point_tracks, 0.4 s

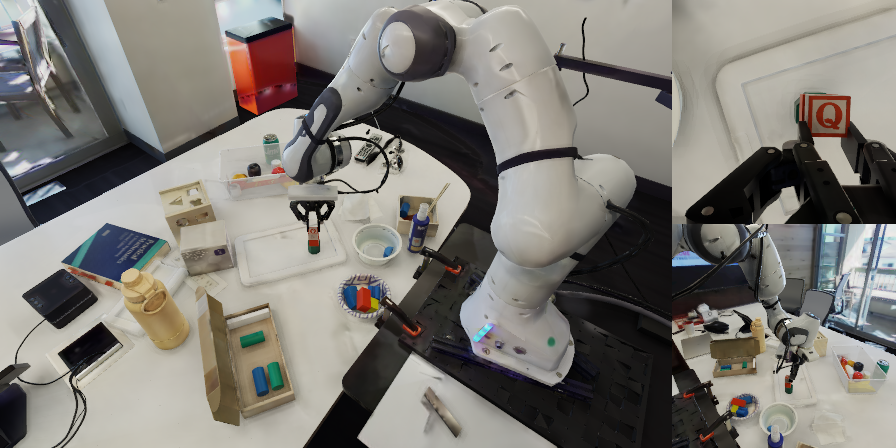R -70 11 1109, 0 85 53, -100 1 -1, 29. Camera 904, 0 -70 -72
0: (311.8, 192.6, 1.046)
1: (321.2, 227.4, 1.109)
2: (305.4, 227.5, 1.109)

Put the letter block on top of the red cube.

0: (312.2, 192.7, 1.044)
1: (325.8, 227.5, 1.107)
2: (301.6, 227.7, 1.107)
